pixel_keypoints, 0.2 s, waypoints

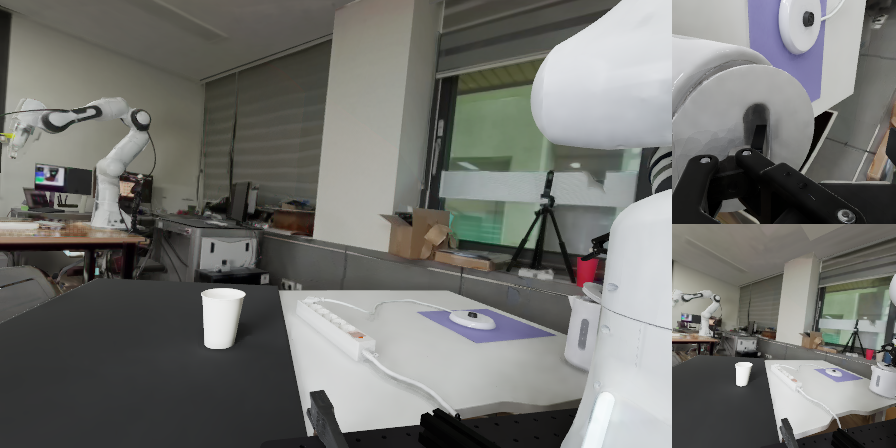R 629 129 813, -33 55 77, -15 -83 53, 87. Camera 311, 10 -99 -4

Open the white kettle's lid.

R810533489772604483745540491
